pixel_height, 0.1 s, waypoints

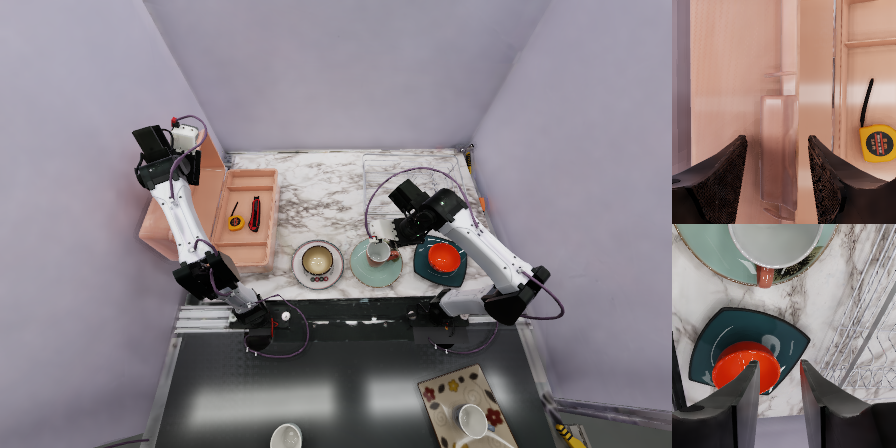R 212 728 359, -21 97 13, -19 -17 97, 27. L -457 617 525, -26 63 73, 93 35 3, 45. Camera 950, 0 87 49, 100 0 0

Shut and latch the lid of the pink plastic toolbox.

R409237227501498502501 L188173332501501503499
